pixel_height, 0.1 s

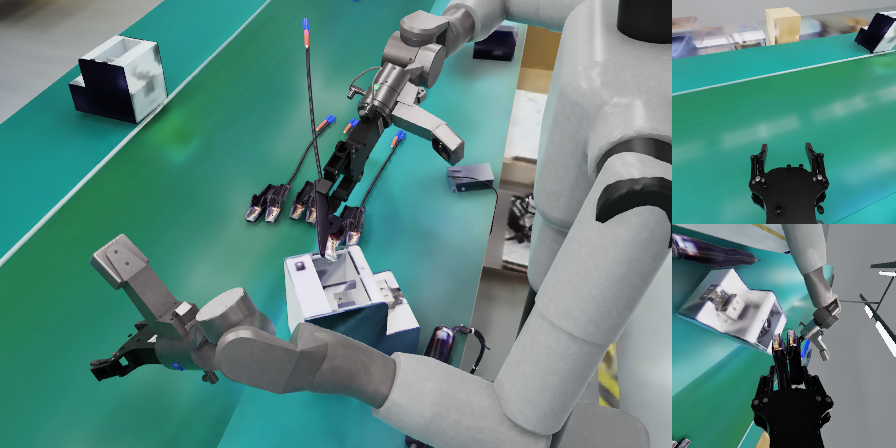R -9 561 731, -50 45 -74, -19 -89 -42, 47. L -288 683 557, -69 57 44, 54 0 84, 70. Camera 797, 0 64 76, 100 0 0

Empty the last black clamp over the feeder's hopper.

R331193240508493516455
